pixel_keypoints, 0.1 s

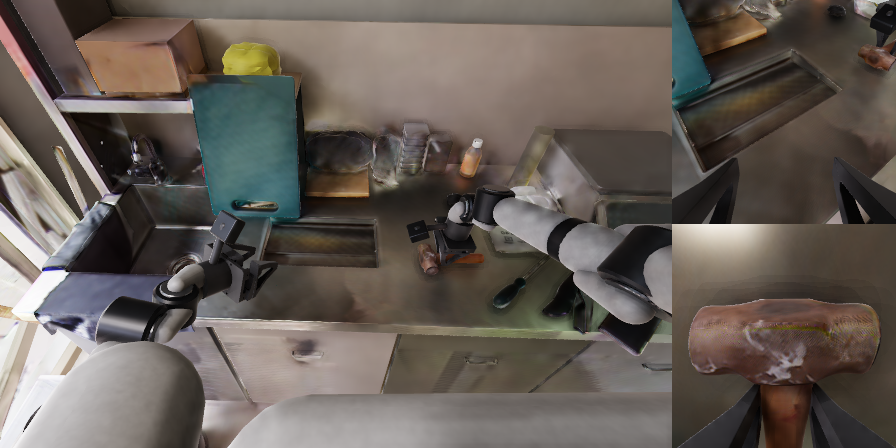R 263 83 810, -7 72 69, -5 -70 72, 28. L -142 67 630, 57 -18 80, 78 41 -47, 59. Base. Camera 660, 1 -70 -71

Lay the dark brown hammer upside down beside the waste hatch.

R629485470607543486605533462 L376577520448568499421535512 B500500500
